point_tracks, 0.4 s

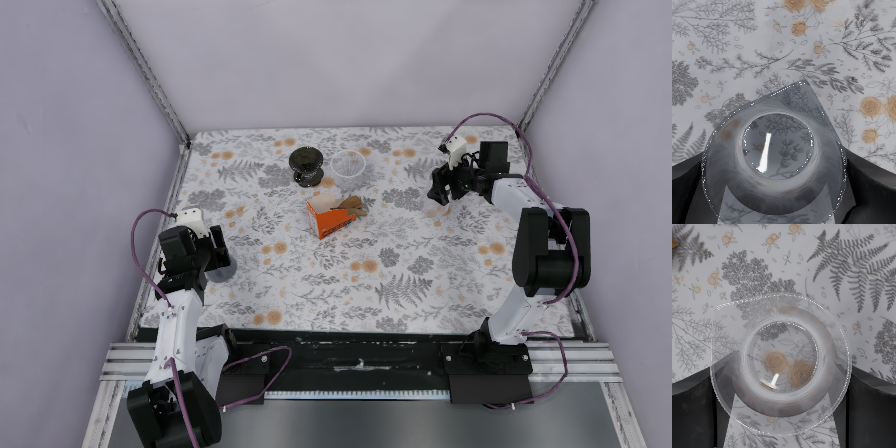R 286 -104 1012, -51 -20 83, 76 -55 34, 69. L -322 70 943, -10 -36 93, 98 -19 4, 69. Camera 947, -4 -50 -86
0: (476.1, 191.8, 0.912)
1: (428.9, 194.8, 0.997)
2: (450.4, 178.2, 1.027)
10: (199.1, 274.2, 0.832)
11: (227.7, 248.2, 0.945)
12: (193.1, 254.8, 0.941)

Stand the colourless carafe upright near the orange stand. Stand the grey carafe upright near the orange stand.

0: (453.2, 221.1, 0.837)
1: (407.5, 216.2, 0.926)
2: (427.4, 201.6, 0.947)
10: (245.0, 263.4, 0.810)
11: (269.5, 236.2, 0.916)
12: (241.7, 238.4, 0.919)
